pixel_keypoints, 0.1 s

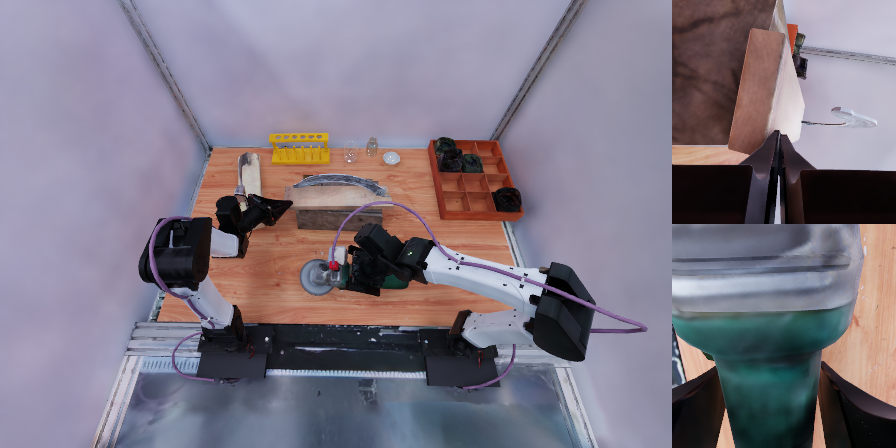R 70 150 786, -52 33 79, 8 -90 44, 63. L -155 -67 892, 59 -58 56, 11 -64 -76, 0. Camera 857, -2 -51 -86

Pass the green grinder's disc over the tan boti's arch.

R550575526523604526523583507 L424508513452475523453483521
